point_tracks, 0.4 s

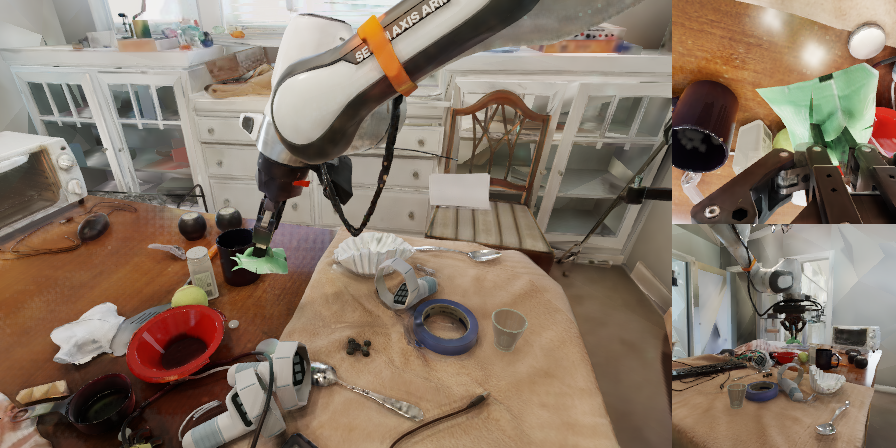R -122 38 607, -31 82 49, -4 50 -87, 15. Camera 507, -1 -86 -51
0: (278.4, 183.7, 0.549)
1: (263.5, 241.8, 0.622)
2: (258.8, 253.6, 0.592)

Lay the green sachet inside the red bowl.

0: (232.8, 192.1, 0.510)
1: (221.7, 253.4, 0.582)
2: (216.6, 261.1, 0.564)
